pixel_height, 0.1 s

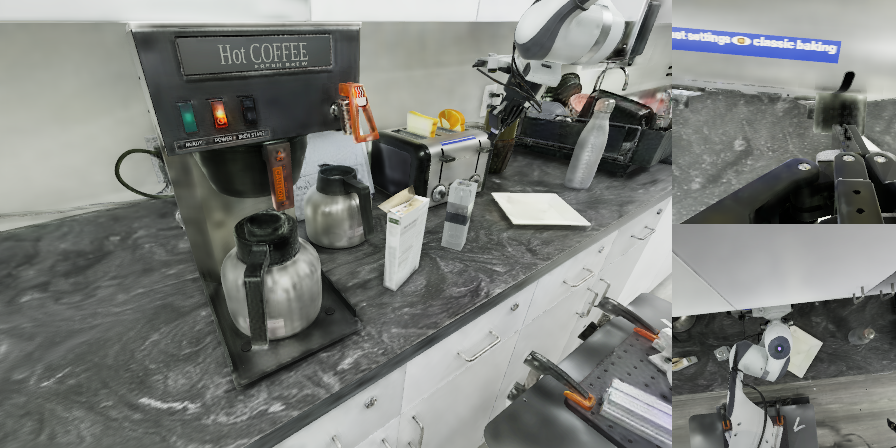R 410 231 859, -19 94 29, 83 0 56, 0. Camera 426, -1 49 87, 100 3 0

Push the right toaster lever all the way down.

R490140182493501495499
